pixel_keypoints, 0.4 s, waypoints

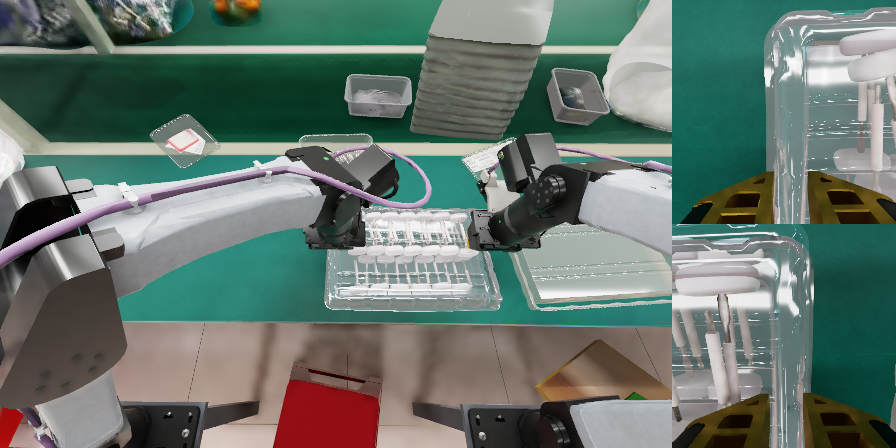R 279 33 563, 0 31 95, 100 2 0, 12. L -3 27 562, 1 26 97, 100 2 -1, 12. Camera 560, 0 -49 -87

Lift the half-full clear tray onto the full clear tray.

R680488504638513507648513508 L499493516504516515493516514
